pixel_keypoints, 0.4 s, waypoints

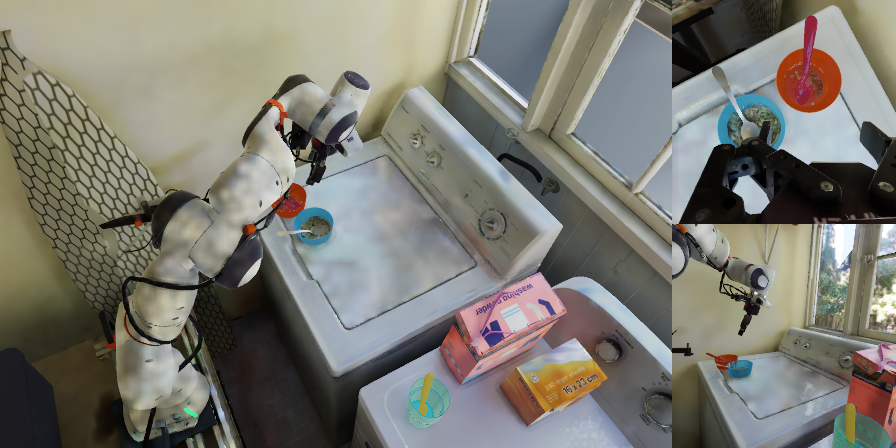R -74 -147 1342, -36 53 77, 2 -82 57, 88. Camera 1178, 0 -60 -80

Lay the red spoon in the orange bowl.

R491377495477444494479401497
